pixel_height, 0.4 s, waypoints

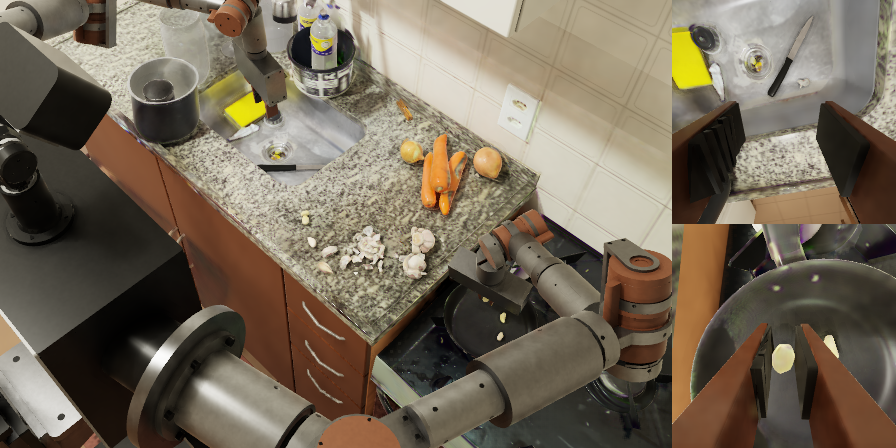R 302 1145 683, 19 94 28, 82 0 -57, 13. L -150 1049 1112, 5 100 3, 54 0 -84, 46. Camera 1285, 0 80 60, 100 0 0

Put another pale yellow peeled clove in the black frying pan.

R487301116500500500498 L266104235500500500501
